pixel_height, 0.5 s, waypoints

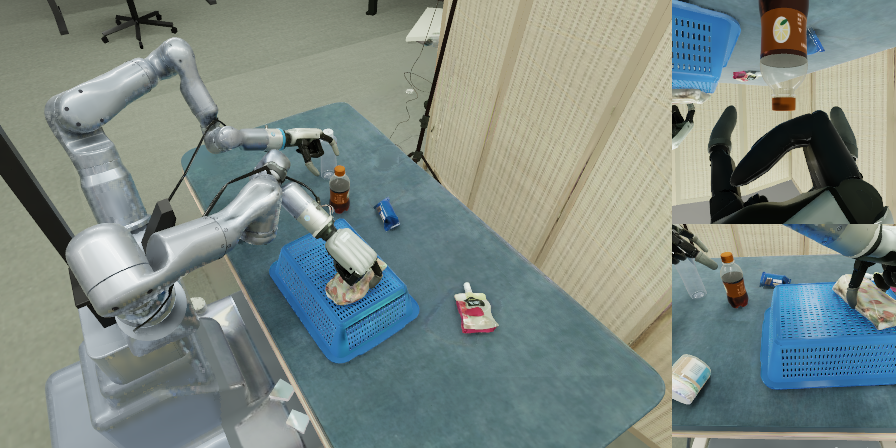R 43 822 594, 19 93 32, 86 0 -50, 66, tips -37 88 126, -50 144 140, -44 86 82, -52 85 64, -65 83 51. L -30 788 972, 79 39 -47, 51 0 86, 95, tips 33 68 135, 49 153 142, 48 82 96, 54 78 73, 64 80 57. Camera 946, 0 73 68, 100 0 0

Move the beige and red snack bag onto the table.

R356266165500500500488t500499501 L326162158500500500507t500500500i500499500
